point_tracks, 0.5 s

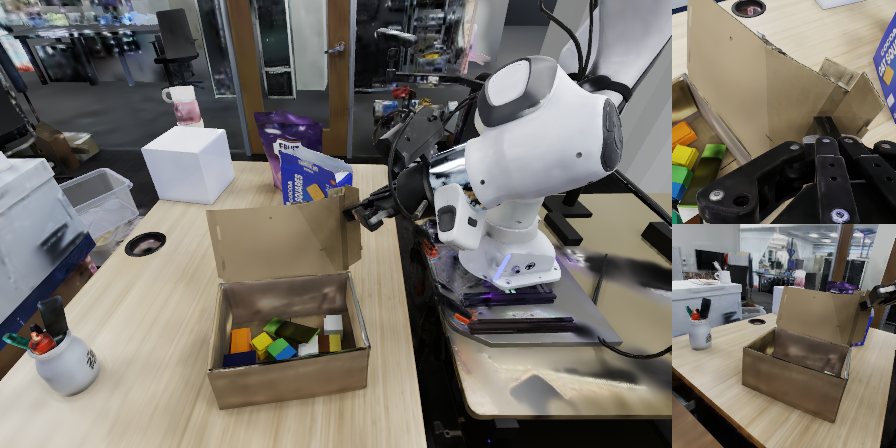R 27 -18 557, -69 19 69, 53 -51 67, 0. Camera 537, 0 -80 -60
0: (413.7, 194.7, 0.474)
1: (349.0, 216.0, 0.550)
2: (355.0, 210.1, 0.564)

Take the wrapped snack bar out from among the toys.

0: (410.9, 202.3, 0.442)
1: (340.9, 238.4, 0.508)
2: (359.9, 218.5, 0.549)
